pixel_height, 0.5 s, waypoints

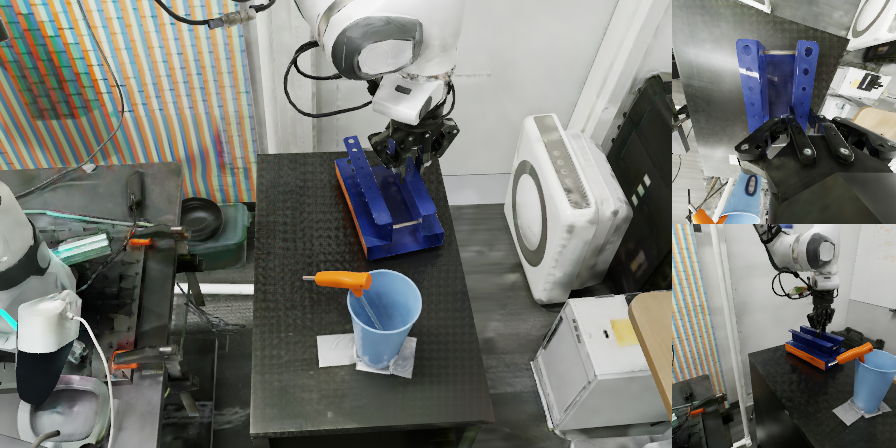R 121 722 674, 1 100 -2, 96 -1 28, 26. Camera 804, 1 78 62, 100 -1 0

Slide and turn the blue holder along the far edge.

R422171080502525502474
